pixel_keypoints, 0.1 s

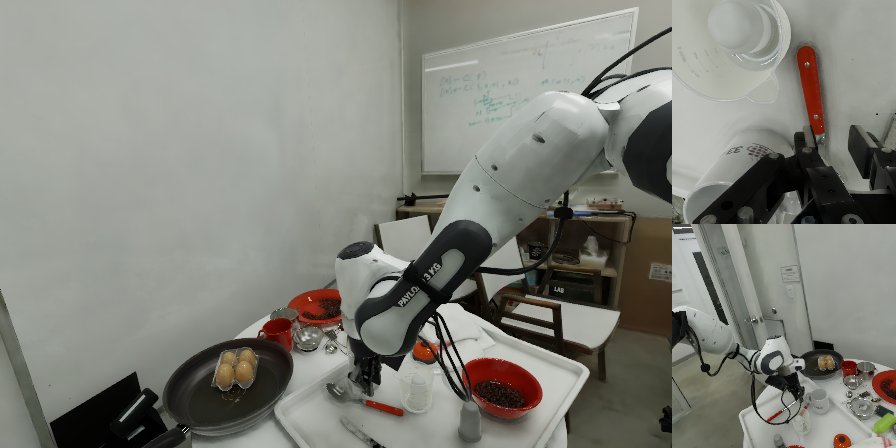R 80 356 718, 14 91 39, -57 39 -72, 31. Camera 606, -6 -97 -24

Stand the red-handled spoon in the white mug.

R529687508538729518529761508
